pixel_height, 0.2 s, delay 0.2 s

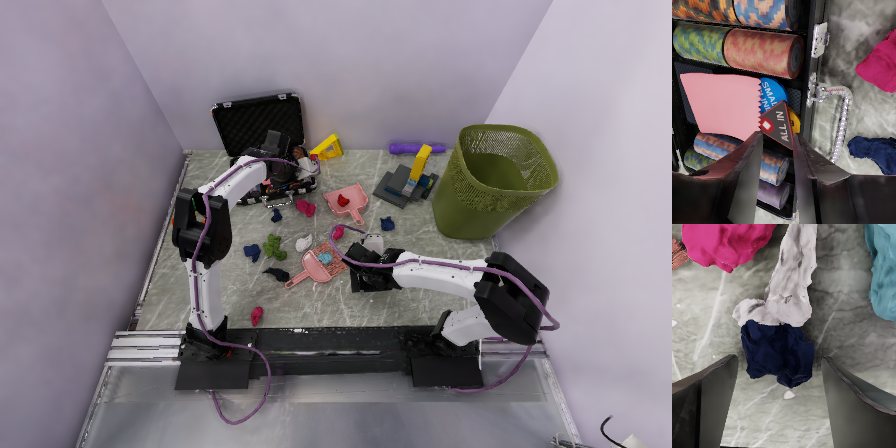R 114 834 293, -3 92 40, 100 0 7, 64. L -160 756 628, 23 84 50, 27 44 -86, 24. Camera 858, 2 86 52, 100 -2 0

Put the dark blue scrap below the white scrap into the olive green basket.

R367284022500500500501 L269176098514507519501
